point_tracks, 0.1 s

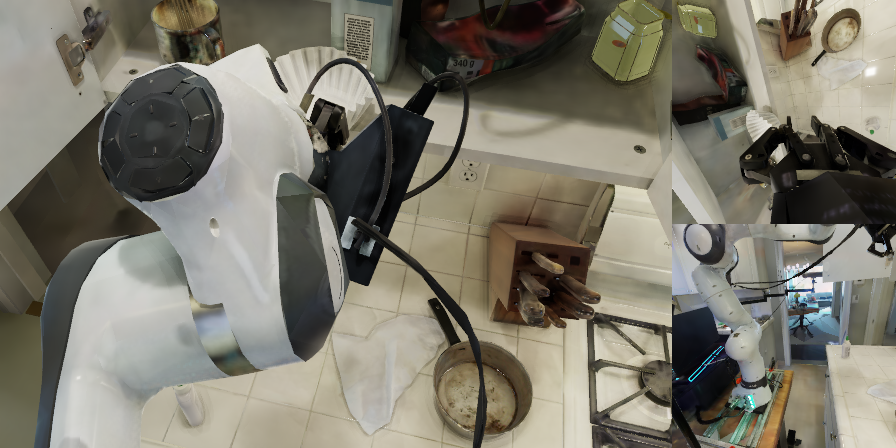R -9 -45 628, 23 0 97, -35 93 9, 40. Camera 985, 0 -63 -78
0: (293.8, 172.0, 0.511)
1: (337.9, 154.4, 0.625)
2: (317.8, 208.1, 0.630)

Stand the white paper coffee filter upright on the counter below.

0: (258.9, 104.8, 0.509)
1: (301.8, 95.2, 0.625)
2: (289.9, 152.2, 0.629)
